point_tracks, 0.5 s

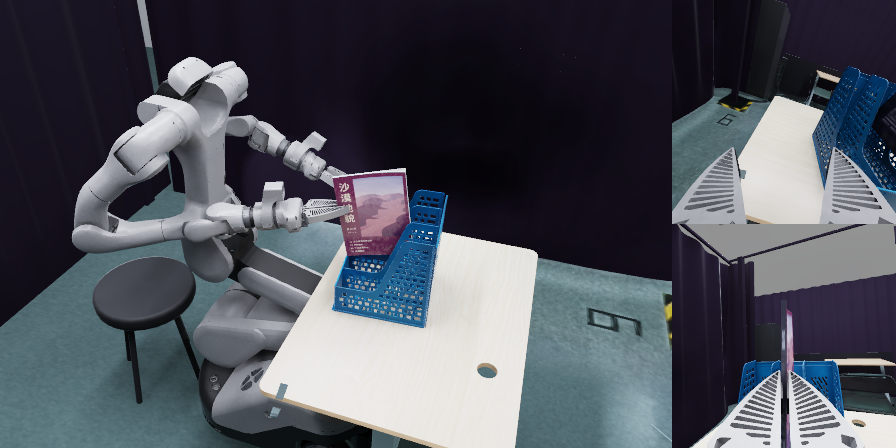R 22 -42 1510, 99 -9 -12, -4 60 -80, 7. L 54 -115 1833, 87 50 -2, -19 29 -94, 119. Camera 1102, 0 -83 -56
0: (299.5, 212.4, 1.524)
1: (344.3, 205.1, 1.520)
2: (344.1, 210.9, 1.499)
10: (320.4, 169.2, 1.835)
11: (349.2, 193.1, 1.767)
12: (356.4, 183.0, 1.898)

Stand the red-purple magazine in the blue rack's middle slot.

0: (323.6, 212.1, 1.530)
1: (368.8, 211.6, 1.528)
2: (368.4, 216.0, 1.512)
